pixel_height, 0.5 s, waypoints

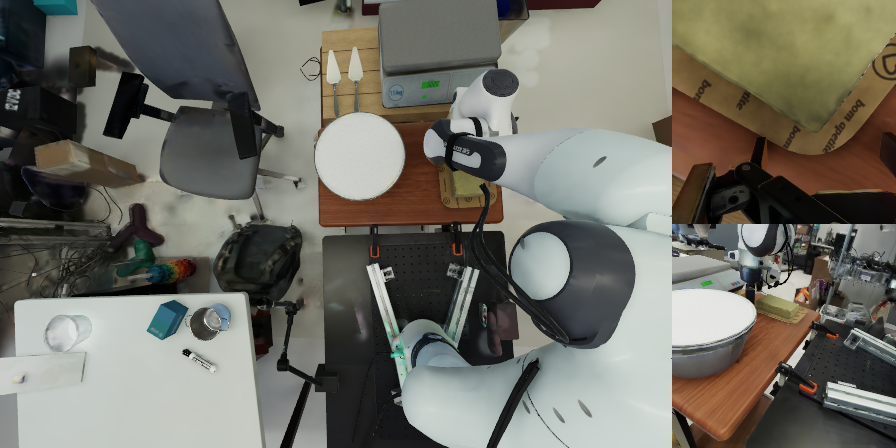R 282 837 322, -1 100 0, -80 -1 -60, 86. Camera 844, -8 99 8, 100 8 0

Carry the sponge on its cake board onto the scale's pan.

R441146003500500499501
